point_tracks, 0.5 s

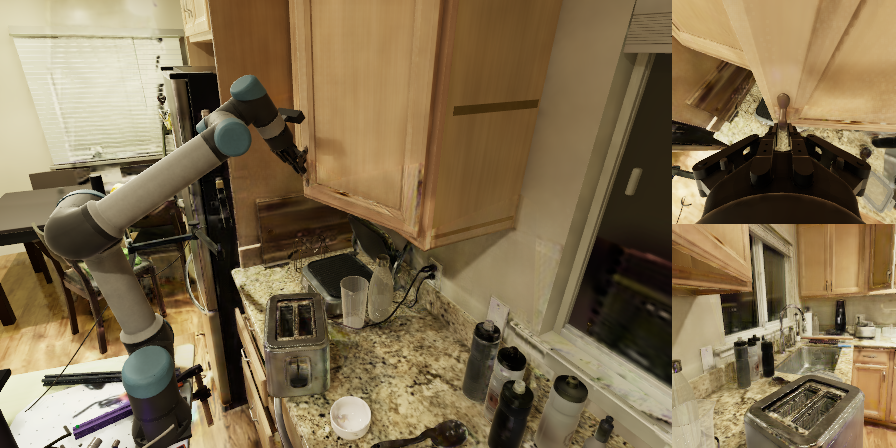R -109 -166 1115, 37 56 74, 75 28 -59, 14. Camera 919, 0 -91 -42
0: (279.6, 138.5, 1.027)
1: (295.2, 166.9, 1.126)
2: (303.3, 169.1, 1.105)

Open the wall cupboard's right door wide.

0: (269.7, 141.9, 0.991)
1: (286.1, 170.9, 1.089)
2: (292.4, 172.3, 1.077)
